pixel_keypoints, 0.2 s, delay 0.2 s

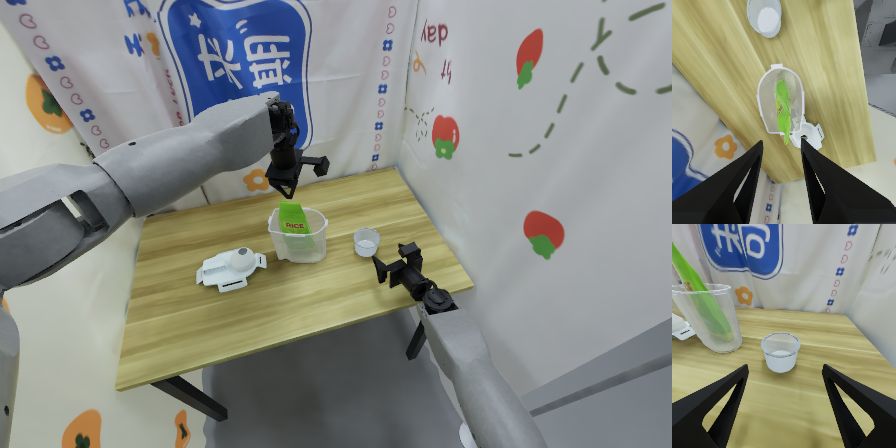R 152 86 882, -44 -55 71, 89 -34 29, 88. L -118 -90 780, 3 62 79, -17 78 -60, 45. Base. Head 10 49. Camera 815, -2 -66 -75

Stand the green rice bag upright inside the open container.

R577585500535555498568533501 L446383484451456484458425490 B500500500 E500500
